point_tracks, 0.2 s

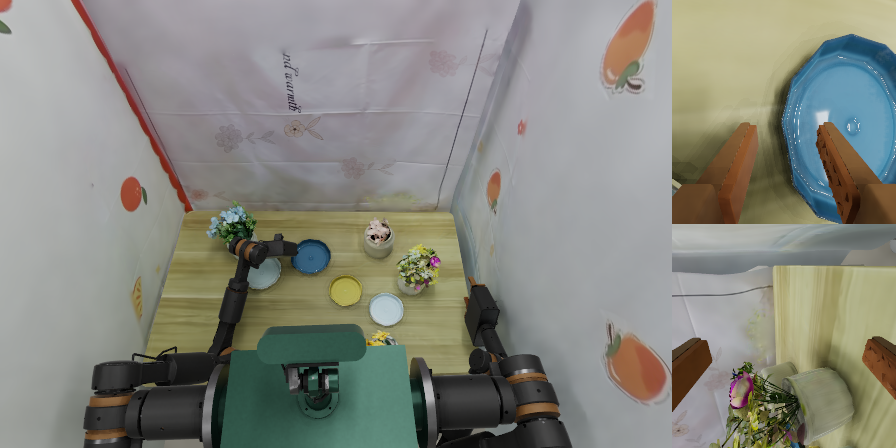R 395 197 1176, -2 -54 84, 2 84 54, 72. L -163 96 1355, 40 12 91, 91 -11 -39, 27. Camera 1209, -2 -56 -83
0: (482.6, 320.7, 1.076)
1: (472.0, 278.6, 1.151)
2: (466.8, 301.8, 1.201)
10: (268.7, 249.8, 1.246)
11: (294.2, 251.6, 1.346)
12: (282.2, 252.7, 1.364)

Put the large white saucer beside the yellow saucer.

0: (483.1, 321.3, 1.076)
1: (472.5, 279.1, 1.152)
2: (467.4, 302.4, 1.202)
10: (263.6, 247.4, 1.217)
11: (290.0, 249.2, 1.317)
12: (278.0, 250.3, 1.335)
